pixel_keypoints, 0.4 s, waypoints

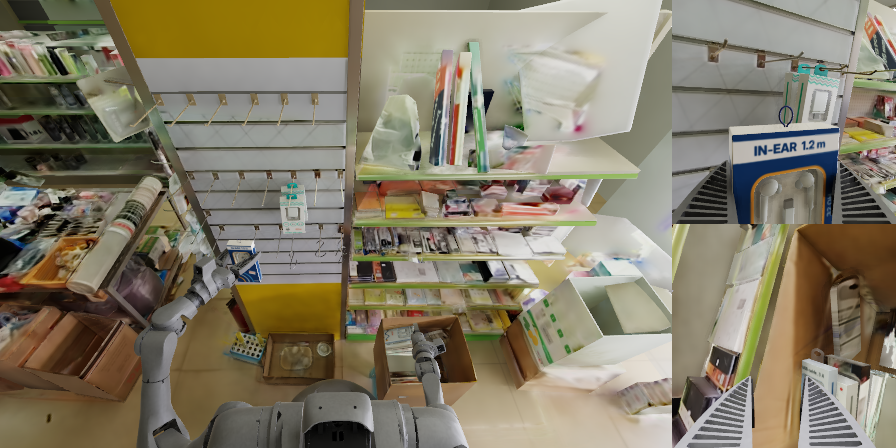R 395 522 1429, 15 -9 99, 25 97 5, 52. L -329 96 1066, 42 -54 73, 91 24 -35, 103. Camera 2311, 0 -70 -72

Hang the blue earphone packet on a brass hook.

R581682545576656545581681539 L379529469412504489386498474
